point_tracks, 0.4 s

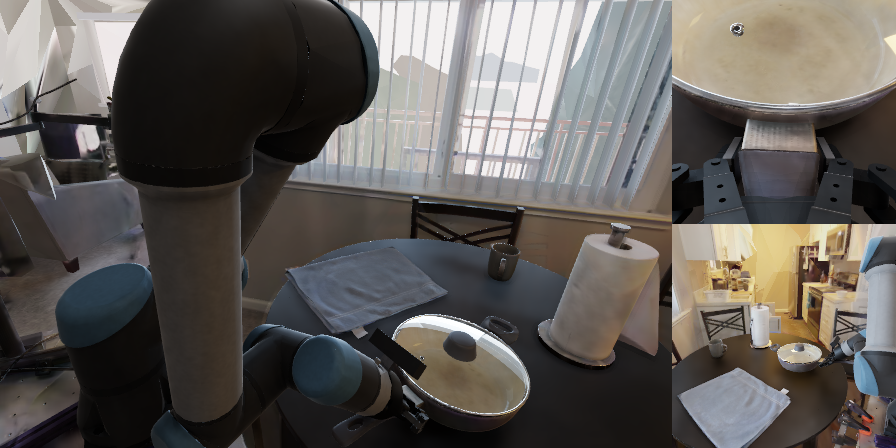R 126 326 612, 50 52 69, 63 33 -70, 47. Camera 613, 3 -92 -40
0: (378.4, 391.7, 0.529)
1: (391.8, 391.1, 0.635)
2: (420.3, 417.3, 0.588)

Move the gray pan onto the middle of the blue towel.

0: (378.8, 385.4, 0.525)
1: (400.9, 392.5, 0.618)
2: (412.4, 402.8, 0.599)
